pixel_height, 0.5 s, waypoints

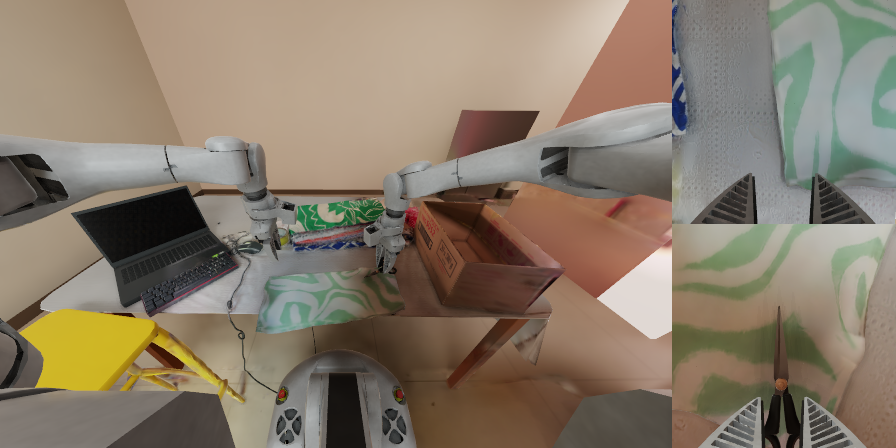R 181 531 506, -1 100 1, -41 -1 91, 29. L -204 443 490, 0 99 16, 2 16 -99, 43. Base. Camera 593, 0 55 83, 100 -1 0

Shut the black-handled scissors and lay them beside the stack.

R372257069507516500489 L276253150500500500499 B500500500
